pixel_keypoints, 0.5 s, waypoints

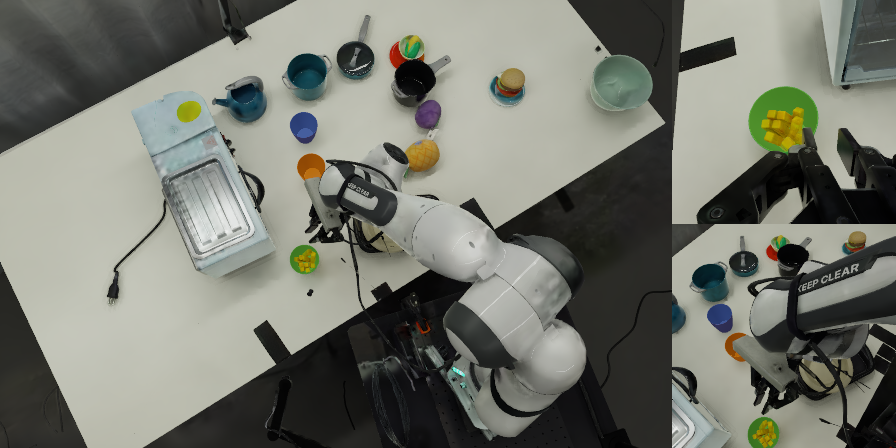R -60 28 1290, -55 53 65, -38 -85 36, 25. Camera 1389, 0 -22 -98

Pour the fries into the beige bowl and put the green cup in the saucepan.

R497487510476538508468512510
